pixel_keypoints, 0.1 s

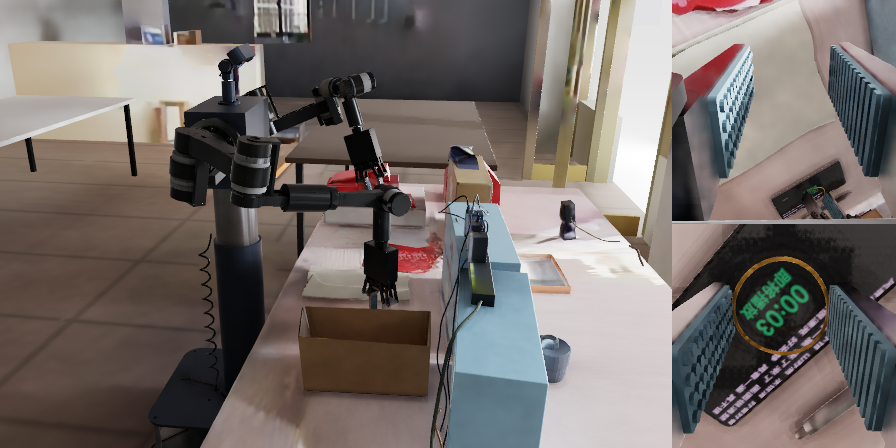R 120 250 1696, 0 94 35, 63 27 -73, 40. L 131 -97 1966, 29 94 16, 85 -18 -49, 33. Camera 852, 0 -94 -34

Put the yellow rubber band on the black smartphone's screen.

R544578501537630499549641502 L530403499549453498532459500
